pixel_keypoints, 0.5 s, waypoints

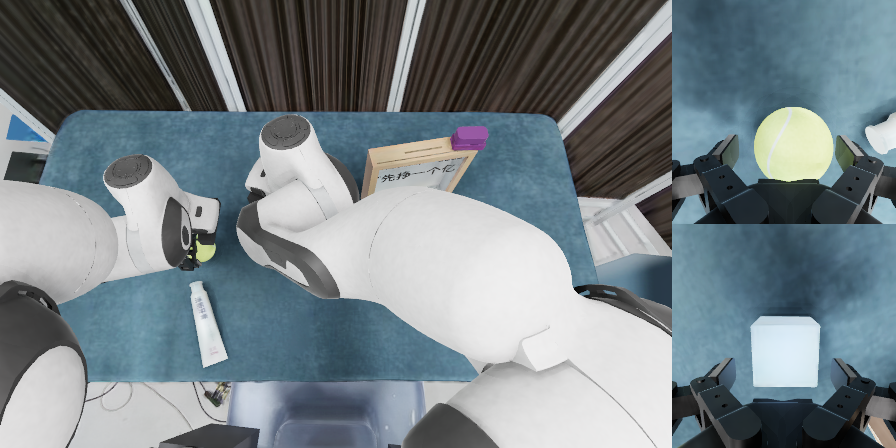R -72 1 800, -1 39 92, 35 -86 37, 85. L -314 49 841, -2 39 92, -2 92 -39, 85. Camera 835, 1 -39 -92

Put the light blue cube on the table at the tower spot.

R463464498458534497477469500 L343497478358564479367494483
